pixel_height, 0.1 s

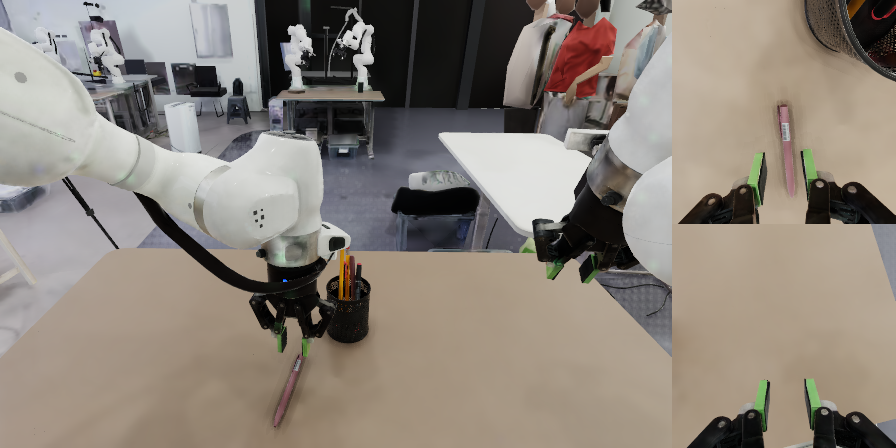R 312 291 425, 10 90 43, 98 -1 -22, 31. L -67 476 473, -2 100 -8, 98 0 -19, 31. Camera 535, 0 47 89, 100 -1 0

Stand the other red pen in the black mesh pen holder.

R570270244500500500501 L295347055500500500499
